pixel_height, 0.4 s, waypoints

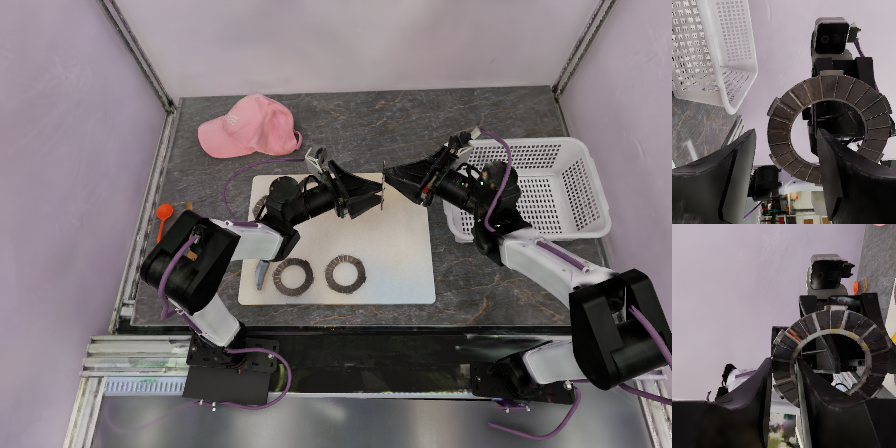R 64 666 443, -82 -4 57, 1 100 8, 19. L 35 738 447, 91 -4 41, -1 -100 -8, 48. Camera 945, -6 89 45, 100 6 0

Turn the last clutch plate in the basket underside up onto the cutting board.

R392173279500500500481 L376192202499497502499
